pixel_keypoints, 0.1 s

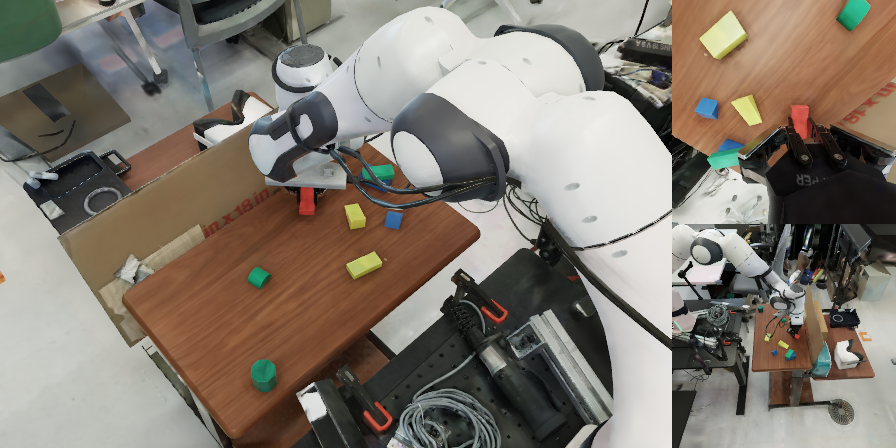R -55 -51 1214, -1 60 80, -100 -4 1, 28. Camera 972, 0 -61 -79

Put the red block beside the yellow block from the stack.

R473400493480465493470464493
